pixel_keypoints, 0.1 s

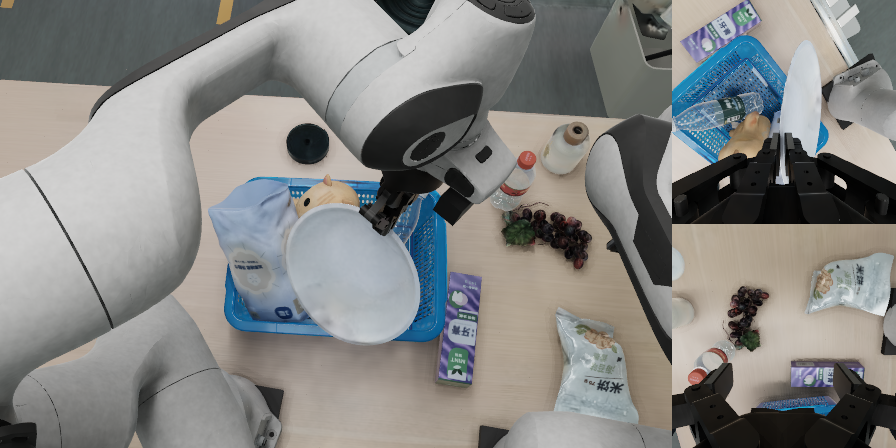R 373 -12 808, -1 38 92, -17 91 -38, 85. L 61 -5 735, -19 52 83, -65 57 -50, 5. Camera 1055, 0 -38 -92

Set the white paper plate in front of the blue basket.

L590493492549569499562559494
